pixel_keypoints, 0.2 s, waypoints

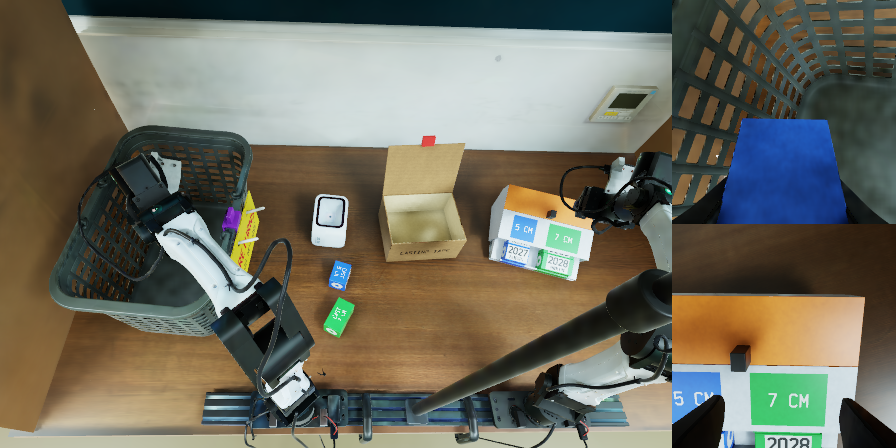R 580 -35 908, 11 -2 99, 96 24 -10, 60. L -363 -39 812, -44 -15 88, 89 5 45, 42. Camera 940, 4 -54 -84

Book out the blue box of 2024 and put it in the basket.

R784476500734471500773483500 L332504564346497556318494565
